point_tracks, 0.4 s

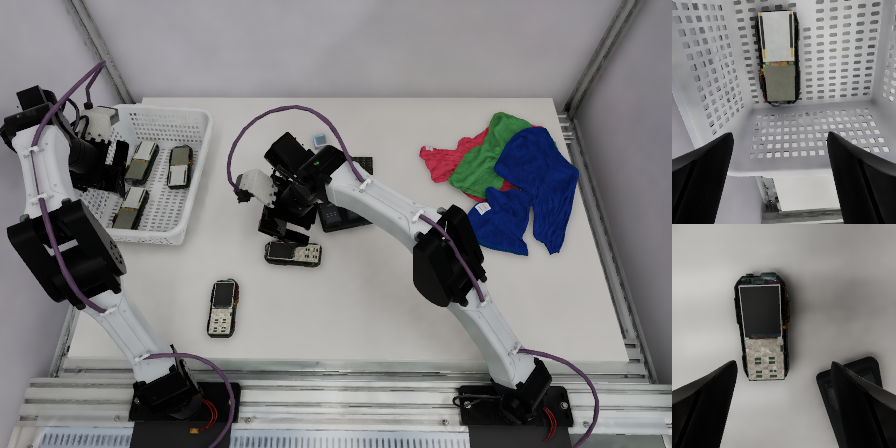R -89 7 1013, -45 38 81, 12 -87 48, 74. L -471 -74 989, 4 14 99, 98 17 -6, 74. Camera 964, -1 -50 -86
0: (317.5, 203.1, 0.916)
1: (289.2, 247.4, 0.990)
2: (296.7, 207.9, 1.036)
10: (68.9, 172.7, 0.871)
11: (125.5, 191.1, 0.986)
12: (81.1, 183.4, 0.992)

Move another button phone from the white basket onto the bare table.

0: (316.1, 210.2, 0.928)
1: (289.8, 256.0, 0.999)
2: (295.9, 216.9, 1.047)
10: (85.9, 194.9, 0.932)
11: (136.1, 208.6, 1.050)
12: (93.2, 202.4, 1.052)
